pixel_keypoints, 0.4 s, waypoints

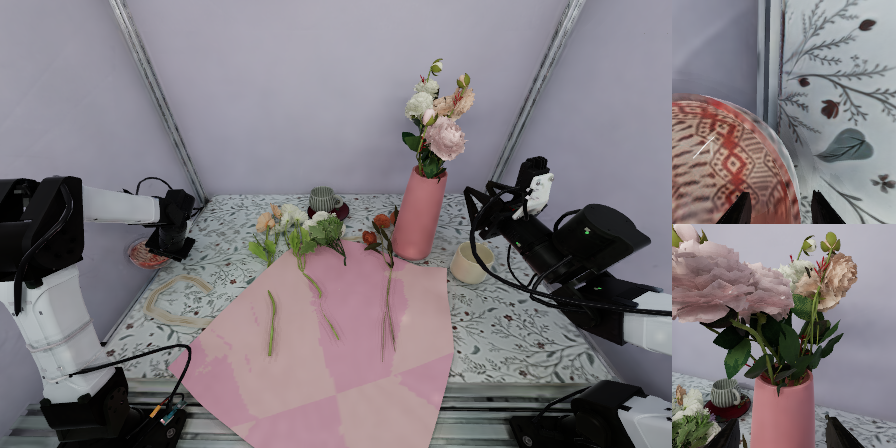R 285 -66 486, -32 -74 60, 95 -23 22, 52. L -497 94 740, -52 49 70, 85 39 36, 36. Camera 579, -1 -77 -64

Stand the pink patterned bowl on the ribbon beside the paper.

R691549493624505564657496554 L339519505345548505329541511
